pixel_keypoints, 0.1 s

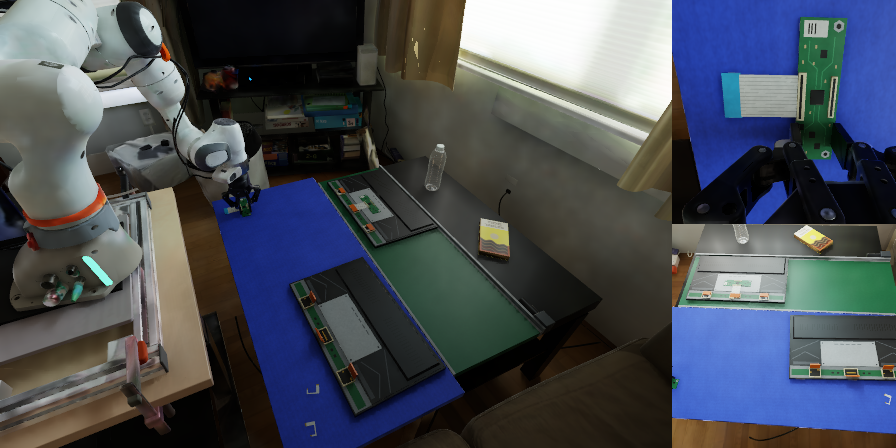R -335 -53 1313, 1 76 65, 93 -24 27, 32. Camera 856, 0 -75 -66

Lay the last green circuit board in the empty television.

R402424472405466477411464471
